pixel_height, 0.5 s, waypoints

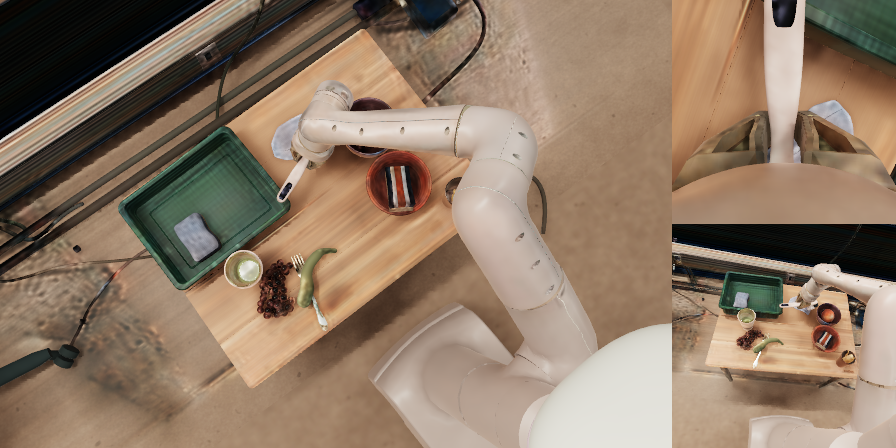R -68 1272 312, -25 96 -16, -86 -14 49, 29. Camera 1348, 1 99 12, 100 -1 0

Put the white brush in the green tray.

R245171120517523488471
